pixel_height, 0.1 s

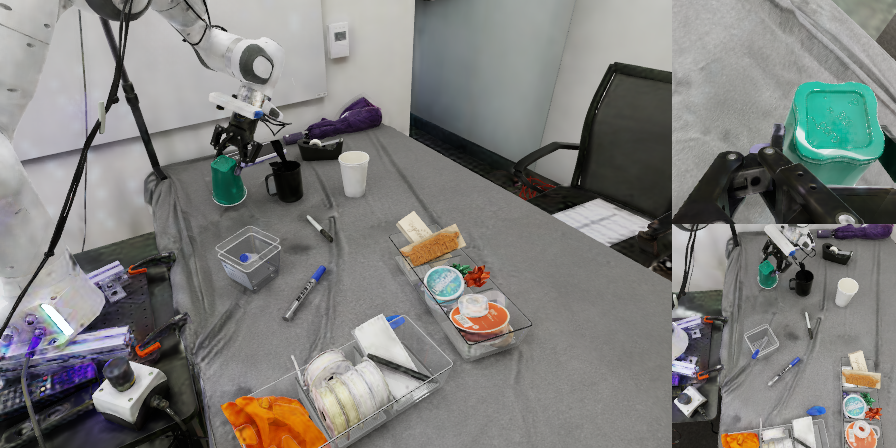R -327 476 990, -44 80 -41, -86 -25 44, 65. Camera 610, -3 57 82, 100 6 0

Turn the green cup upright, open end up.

R221169152525481505460
